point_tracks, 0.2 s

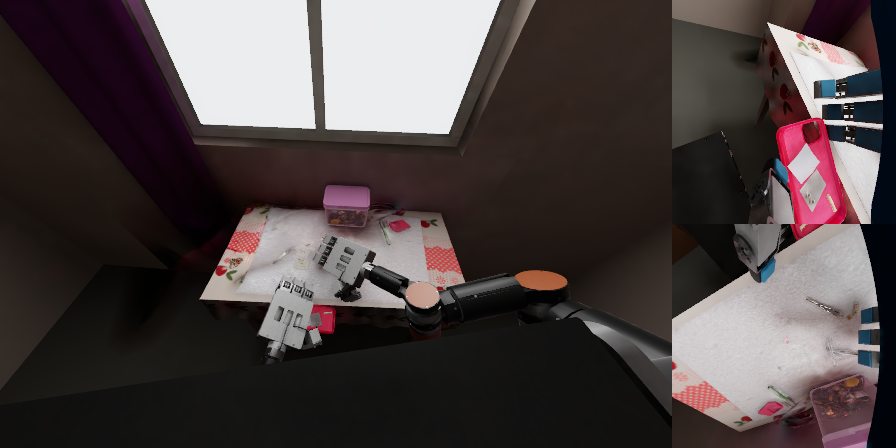R 43 173 722, 46 46 76, 34 70 -63, 141, tips -103 -34 149, -165 -202 125, -134 -218 126, -104 -235 124. L -120 279 675, -37 51 78, -26 -86 44, 63, tips -101 51 143, -116 141 143, -85 152 141, -46 146 129. Base. Head -8 49. Camera 706, 0 -66 -75
0: (331.5, 267.0, 0.631)
1: (340.6, 258.5, 0.773)
2: (360.0, 302.1, 0.672)
3: (-0.103, -0.034, 0.149)
4: (-0.165, -0.202, 0.125)
5: (-0.134, -0.218, 0.126)
6: (-0.104, -0.235, 0.124)
10: (306.4, 309.4, 0.582)
11: (293.1, 304.2, 0.693)
12: (298.1, 333.5, 0.656)
13: (-0.101, 0.051, 0.143)
14: (-0.116, 0.141, 0.143)
15: (-0.085, 0.152, 0.141)
16: (-0.046, 0.146, 0.129)
base: (0.000, 0.000, 0.000)
head: (-0.143, 0.849)

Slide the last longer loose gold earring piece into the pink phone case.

0: (331.4, 266.8, 0.633)
1: (340.5, 258.4, 0.775)
2: (359.8, 301.9, 0.674)
3: (-0.102, -0.034, 0.149)
4: (-0.166, -0.203, 0.125)
5: (-0.134, -0.218, 0.125)
10: (306.4, 309.4, 0.582)
11: (293.2, 304.6, 0.693)
12: (298.0, 332.9, 0.657)
13: (-0.100, 0.051, 0.143)
14: (-0.116, 0.142, 0.143)
15: (-0.085, 0.153, 0.141)
16: (-0.046, 0.145, 0.129)
